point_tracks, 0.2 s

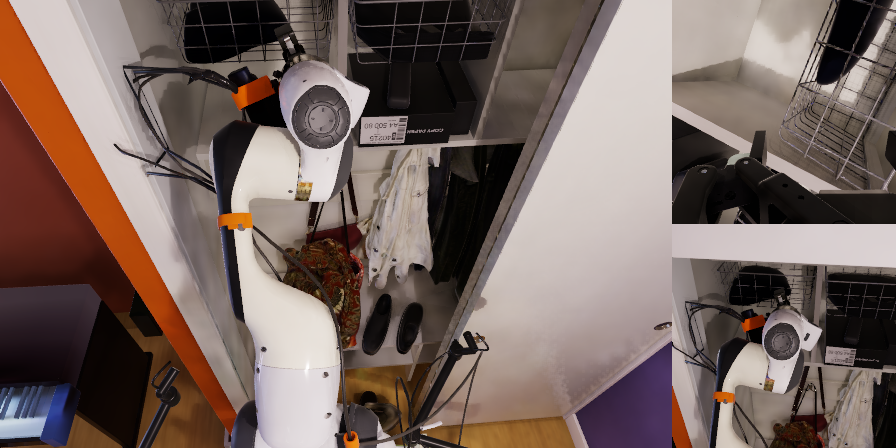R -67 -286 808, -15 -49 86, -38 -77 -50, 86. Camera 1720, 0 -64 -77
0: (305.0, 78.9, 0.704)
1: (311.0, 92.3, 0.835)
2: (286.0, 36.0, 0.781)

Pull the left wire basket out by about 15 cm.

0: (280.8, 48.1, 0.692)
1: (283.0, 66.9, 0.822)
2: (271.9, 3.1, 0.766)
